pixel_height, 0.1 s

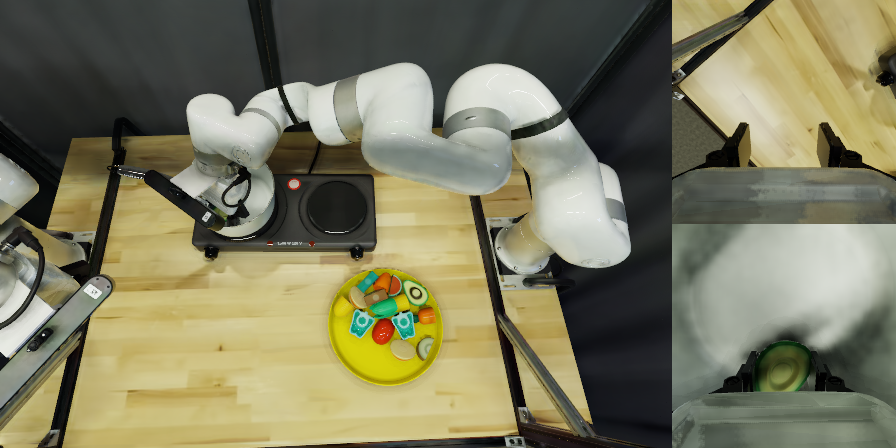R -243 791 369, -14 97 -21, 80 -1 -60, 45. L -395 600 111, 0 100 0, 57 0 82, 59. Camera 886, 1 91 40, 100 -1 0

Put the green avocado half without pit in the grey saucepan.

R224215095500500501509 L073316285500500500501
